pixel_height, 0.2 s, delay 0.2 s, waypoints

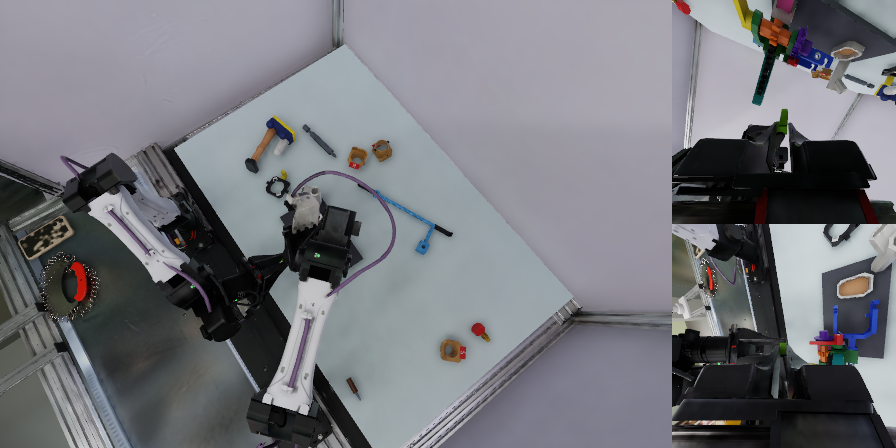R -113 735 127, -61 71 35, 79 48 39, 9. L -129 759 110, 78 51 37, -58 36 73, 17. Camera 955, 0 97 26, 100 0 0

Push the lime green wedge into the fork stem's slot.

R289253218500500500491 L283263196501499501519
